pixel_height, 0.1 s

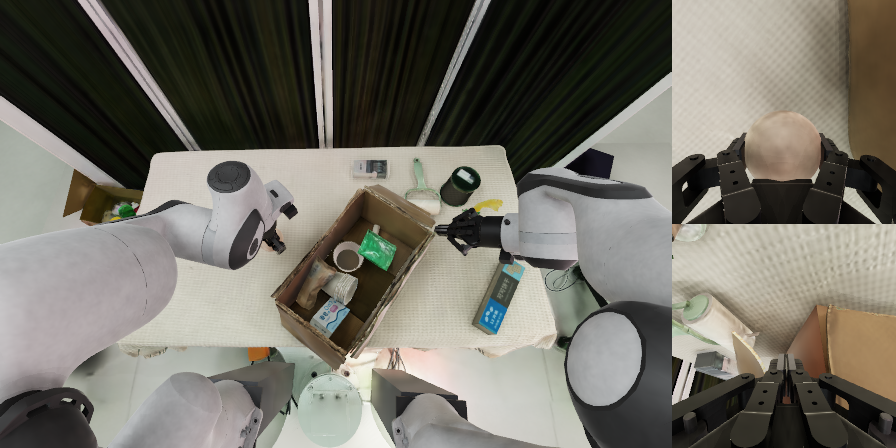R 276 762 272, -69 67 27, -37 0 -93, 1. L -176 765 250, 0 100 0, 67 0 -74, 55. Camera 864, -1 93 36, 100 1 0

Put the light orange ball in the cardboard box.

R442230102500500500499 L270238100500500500485
